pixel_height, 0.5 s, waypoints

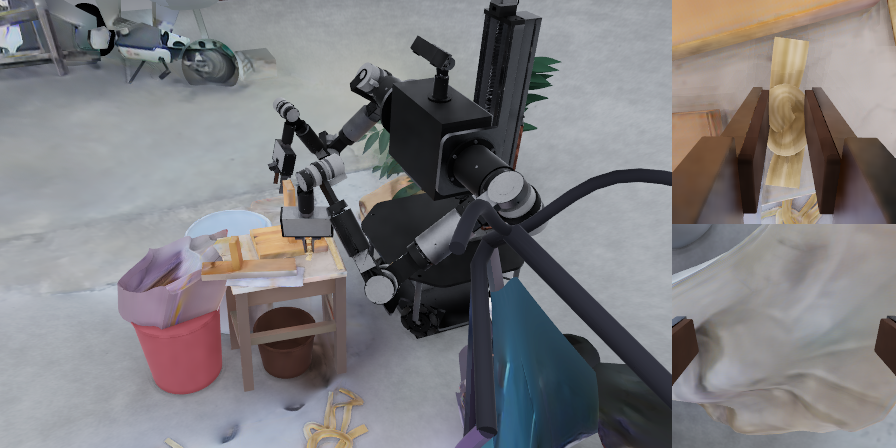R -223 1174 1983, -21 97 -10, -34 3 94, 74. L -78 1025 1375, 1 95 31, 100 0 -1, 14. Camera 1529, 0 56 83, 100 0 0

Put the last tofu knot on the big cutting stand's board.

L278241516500490500499
